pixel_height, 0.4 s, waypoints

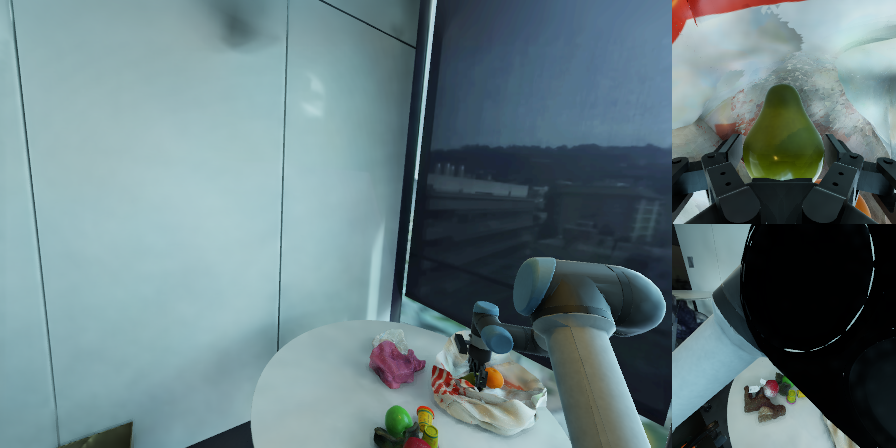R 551 675 890, 0 100 0, 23 0 97, 72. Camera 707, 1 14 99, 100 -7 0

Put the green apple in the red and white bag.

R477367098500500500501
